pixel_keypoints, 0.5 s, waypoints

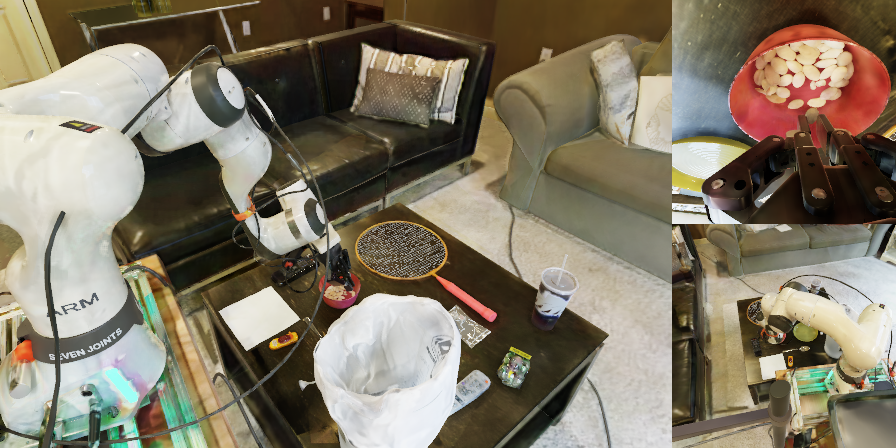R 36 172 1200, 45 79 41, 30 -57 76, 10. Camera 899, -2 -81 -59

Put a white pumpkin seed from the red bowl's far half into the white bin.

R503455359512519380515512375
